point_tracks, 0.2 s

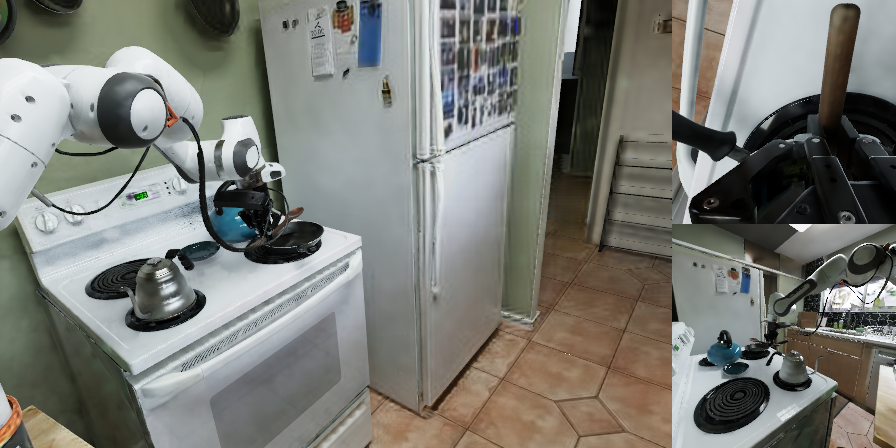R -196 37 1208, 14 86 48, -92 -7 39, 16. Camera 555, -8 -93 -37
0: (256.4, 199.2, 1.150)
1: (271.7, 237.8, 1.201)
2: (260.7, 236.8, 1.215)

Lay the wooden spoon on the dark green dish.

0: (254.2, 200.2, 1.142)
1: (267.1, 238.7, 1.197)
2: (260.9, 238.2, 1.204)
